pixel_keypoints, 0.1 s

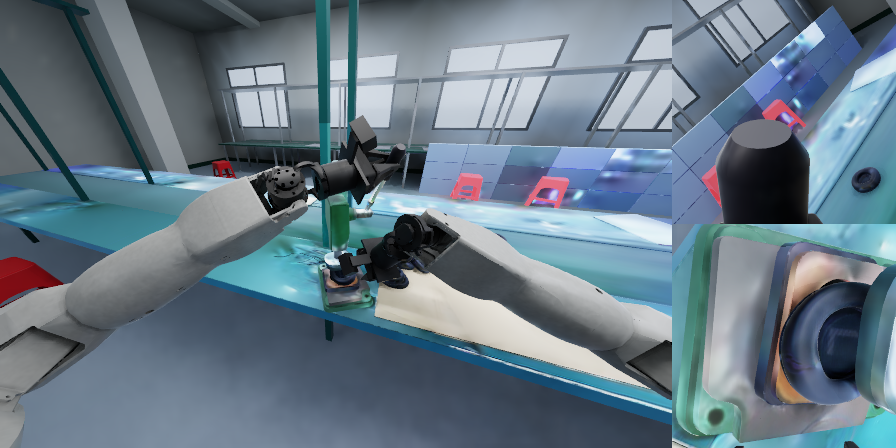R 70 125 499, -38 53 76, -29 -85 45, 34. L 108 -121 376, 91 -31 26, 39 86 -33, 26. Base. Camera 506, 0 -88 -48

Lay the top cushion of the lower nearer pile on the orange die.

R552542506530587501522554508 L498423514556413516547392516 B500500500
